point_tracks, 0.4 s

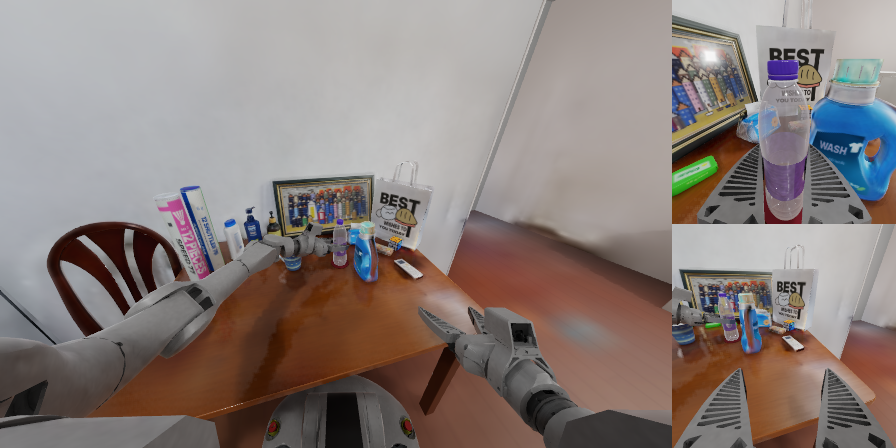R 287 229 491, 1 -8 100, 100 0 -1, 119. L 23 93 880, 73 3 68, 63 34 -69, 66. Base. Camera 592, 1 -89 -46
0: (480.4, 344.5, 0.371)
1: (419.0, 311.5, 0.491)
2: (472.6, 311.7, 0.490)
10: (320.7, 244.8, 0.798)
11: (347.1, 247.7, 0.850)
12: (335.1, 240.0, 0.910)
base: (0.000, 0.000, 0.000)

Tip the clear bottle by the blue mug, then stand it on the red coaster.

0: (480.5, 344.4, 0.371)
1: (419.1, 311.4, 0.491)
2: (472.6, 311.7, 0.490)
10: (321.0, 244.8, 0.799)
11: (346.6, 247.4, 0.854)
12: (335.8, 240.4, 0.908)
